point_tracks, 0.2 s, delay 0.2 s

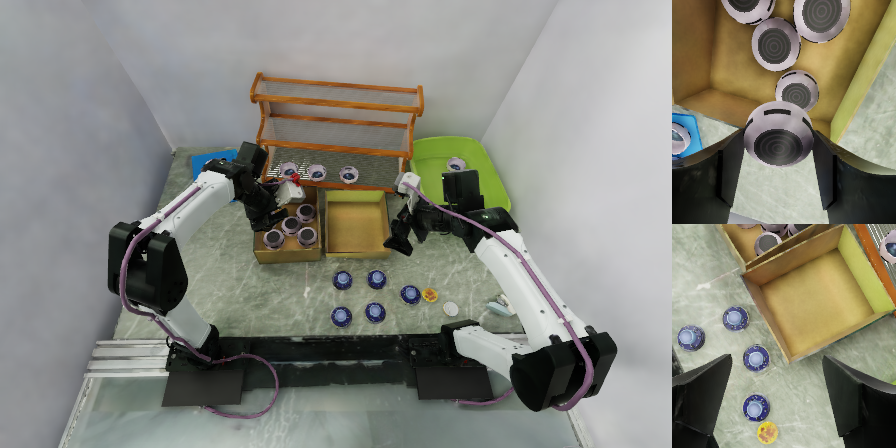R 143 10 751, -74 -2 67, 46 -75 48, 87. L -196 -18 859, 30 29 91, 31 87 -38, 64. Camera 854, 2 -53 -85
0: (441.4, 229.4, 0.671)
1: (385.9, 245.0, 0.726)
2: (401.7, 212.0, 0.777)
10: (241.7, 202.4, 0.750)
11: (270.1, 230.7, 0.843)
12: (263.3, 204.9, 0.876)

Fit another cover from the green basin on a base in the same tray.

0: (441.4, 229.4, 0.671)
1: (385.8, 245.1, 0.725)
2: (401.8, 212.0, 0.777)
10: (247.0, 177.2, 0.801)
11: (272.0, 206.3, 0.893)
12: (271.8, 185.3, 0.919)
